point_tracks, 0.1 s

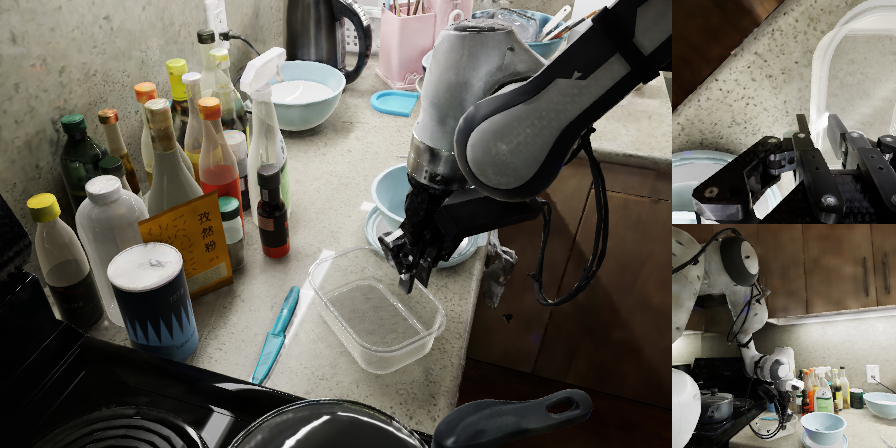R 107 78 781, -12 82 55, -86 19 -47, 22. Camera 593, 0 -79 -61
0: (432.5, 206.9, 0.715)
1: (426.3, 277.1, 0.791)
2: (401.6, 284.6, 0.771)

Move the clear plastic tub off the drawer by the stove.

0: (430.8, 206.8, 0.717)
1: (418.4, 279.2, 0.788)
2: (406.6, 282.8, 0.778)
